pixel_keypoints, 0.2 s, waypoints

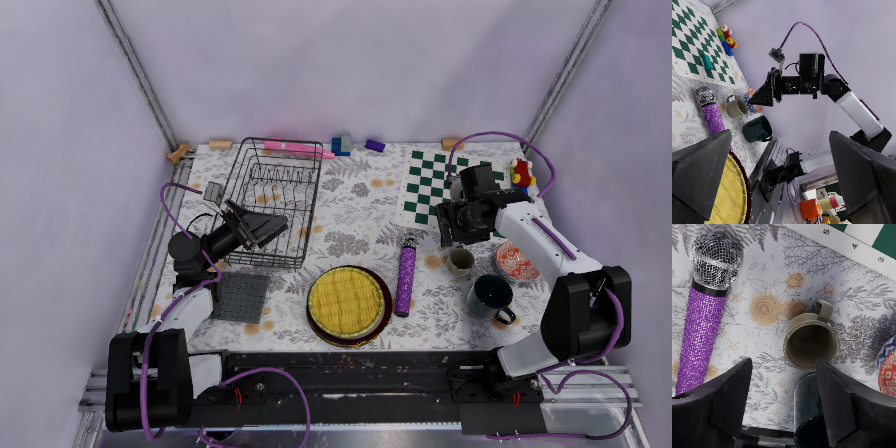R 293 42 938, -8 17 98, 98 -14 11, 58. L -117 -4 796, 79 -58 20, 13 -16 -98, 85. Camera 917, 0 -57 -82

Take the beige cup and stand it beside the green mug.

R648505434603524440645514444 L396548498444491501445504500
